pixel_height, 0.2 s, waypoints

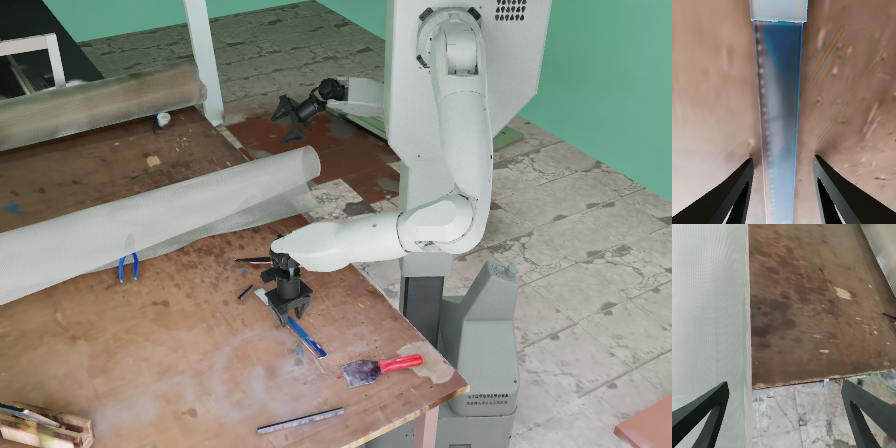R -178 1089 2116, -80 60 -4, -34 -40 85, 89. L -117 1285 1447, 2 100 0, 81 -2 59, 46. Base. Camera 1297, 0 56 83, 100 0 0

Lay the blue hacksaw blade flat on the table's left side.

R279130207 L291320008500500501497 B500500500
